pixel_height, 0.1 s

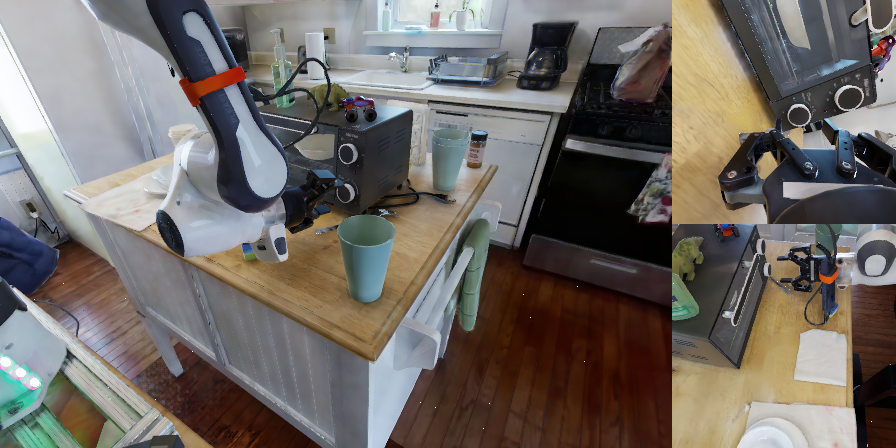R -20 332 627, 63 25 74, 44 -89 -7, 66. Camera 413, -2 54 84, 100 4 0

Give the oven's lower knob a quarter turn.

R333197080500500500499
